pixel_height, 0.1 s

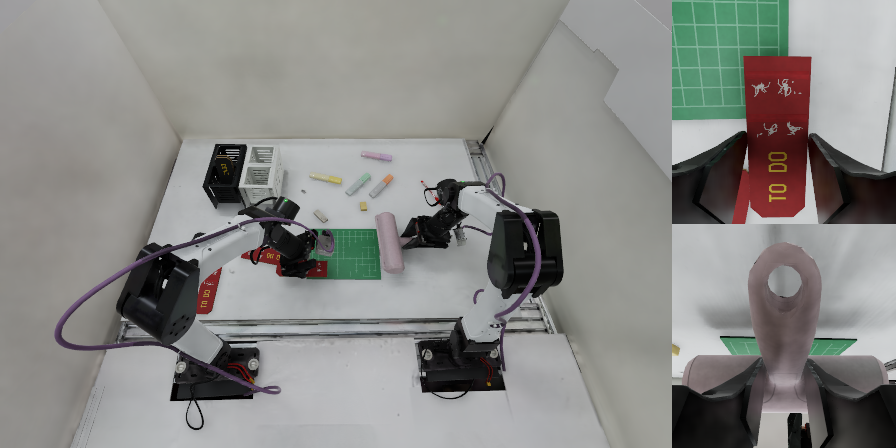R 214 795 426, -34 94 -3, 7 -1 -100, 29. L -83 786 343, 56 83 -6, -1 -7 -100, 49. Camera 852, 0 85 52, 100 0 0

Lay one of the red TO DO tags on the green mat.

R408242056500500500471 L318254071506498501489
